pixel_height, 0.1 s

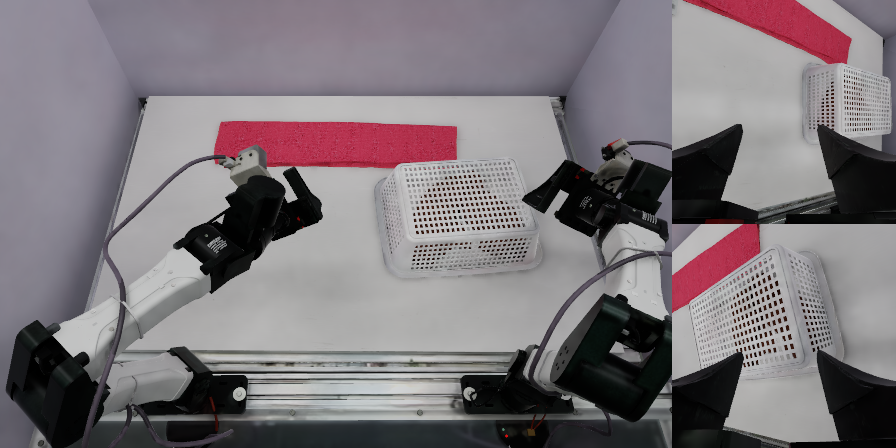R 408 781 493, -19 61 77, 87 47 -15, 83. L -81 747 461, 22 53 82, 87 -48 8, 83. Camera 953, 0 87 50, 100 0 0

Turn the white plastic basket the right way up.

R547198175509482502500 L316208197503513495500
